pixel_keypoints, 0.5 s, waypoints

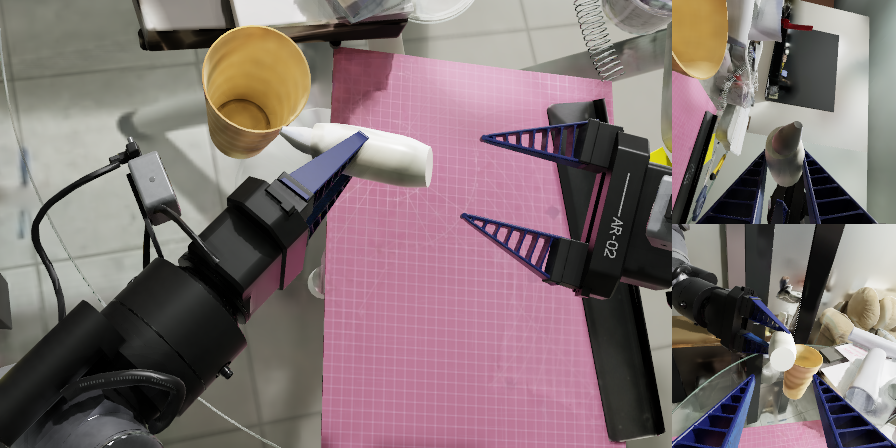R 109 -33 748, -97 -26 -1, 25 -96 8, 58. L 12 -53 751, 62 -71 32, 7 -36 -93, 34. Camera 915, 22 -22 -95

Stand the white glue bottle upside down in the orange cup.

R753479496583498495610337495 L411566499518382520515400478
